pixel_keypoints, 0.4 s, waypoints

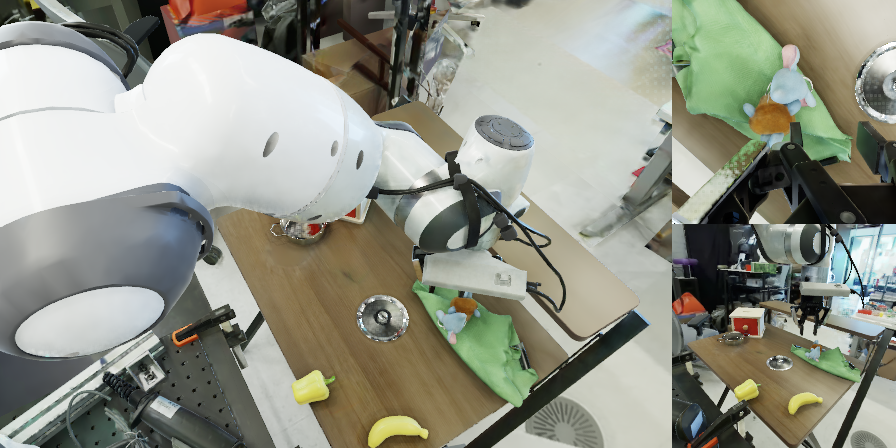R 190 109 796, 0 63 78, -99 -13 11, 46. Camera 807, 0 -63 -78

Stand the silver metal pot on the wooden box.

R543459588551531574526517582
